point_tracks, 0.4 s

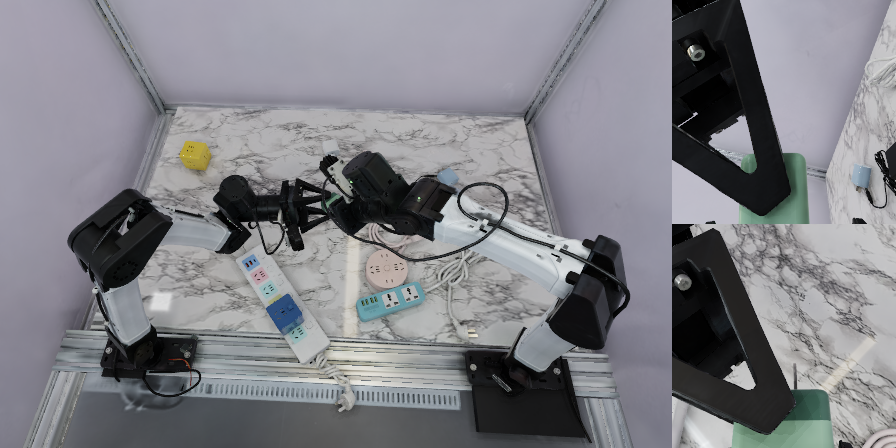R 6 -36 764, -50 -5 87, 73 -57 38, 41. L -20 -39 784, 100 -4 -8, 9 65 76, 58. Camera 872, -1 -47 -88
0: (372.9, 207.3, 0.660)
1: (328.3, 214.9, 0.752)
2: (349.6, 198.7, 0.776)
10: (271.0, 208.0, 0.793)
11: (328.4, 217.8, 0.814)
12: (324.5, 192.5, 0.754)

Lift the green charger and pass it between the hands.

0: (372.9, 207.2, 0.660)
1: (335.6, 209.4, 0.760)
2: (342.6, 204.0, 0.768)
10: (273.1, 205.9, 0.793)
11: (330.6, 215.7, 0.811)
12: (326.3, 190.3, 0.751)
